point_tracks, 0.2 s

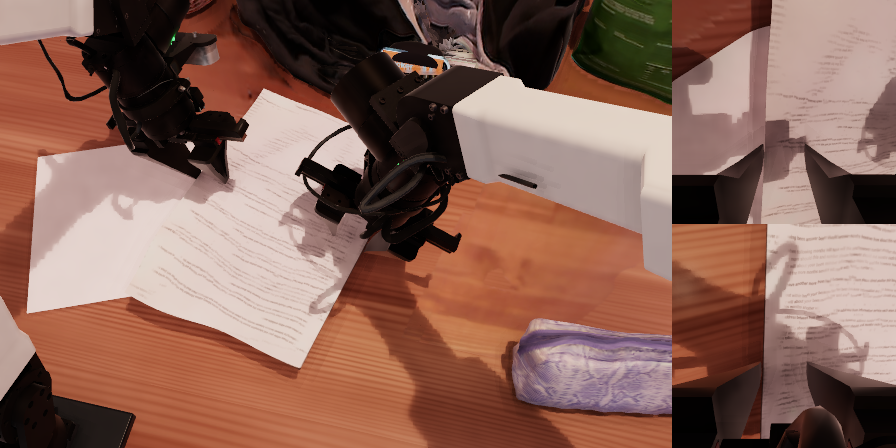R 19 14 658, -30 40 87, -88 -47 -8, 36. L -144 -57 693, 30 55 78, 88 15 -44, 37. Camera 625, 0 -50 -87
0: (396.2, 186.0, 0.554)
1: (376.5, 249.8, 0.660)
2: (330.2, 225.0, 0.656)
10: (151.0, 96.8, 0.599)
11: (228.2, 176.1, 0.680)
12: (187.7, 170.2, 0.706)

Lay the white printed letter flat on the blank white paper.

0: (359.4, 178.9, 0.557)
1: (345.2, 239.4, 0.666)
2: (299.7, 214.8, 0.661)
10: (121.8, 97.6, 0.601)
11: (202.6, 178.9, 0.678)
12: (164.5, 174.0, 0.704)
